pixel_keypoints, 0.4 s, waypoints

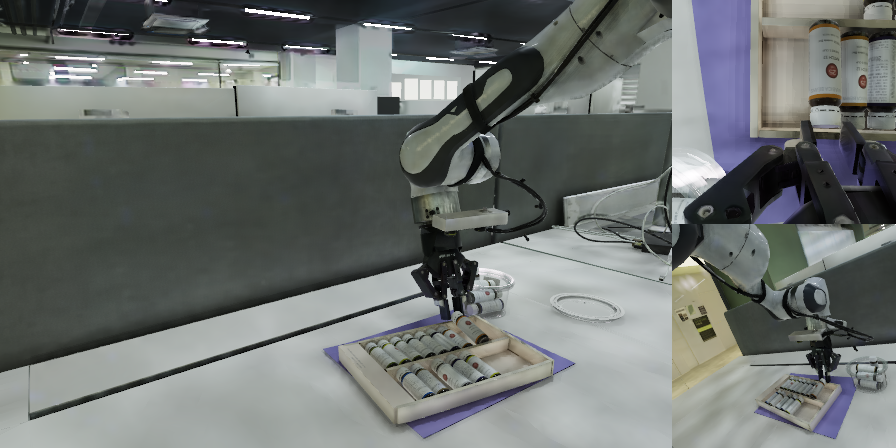R 214 161 811, 14 99 -8, -92 10 -38, 21. Camera 393, -2 -97 -23

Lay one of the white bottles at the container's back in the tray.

R604533500619627495610630505
